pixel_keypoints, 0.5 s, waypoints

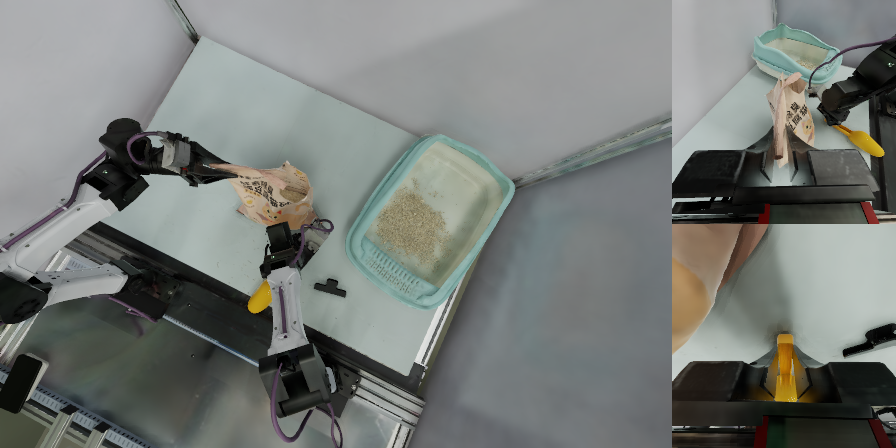R -123 110 884, 13 -4 99, 75 66 -7, 21. L -246 -126 670, 98 3 18, -1 99 -11, 15. Camera 907, 1 -11 -99

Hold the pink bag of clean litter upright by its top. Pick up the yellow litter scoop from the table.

R438562495451549494453558495 L341415500396426501397414499
